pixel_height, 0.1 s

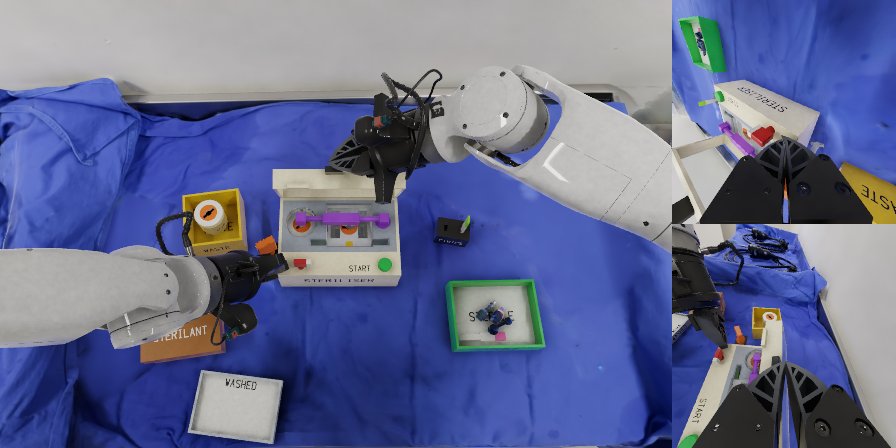R 5 630 352, -74 66 13, 0 -20 98, 0. L -87 743 228, 53 76 37, -78 61 -13, 0. Camera 825, 0 93 37, 100 0 0

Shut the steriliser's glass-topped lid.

R338176190502499500500 L280268079499500501500
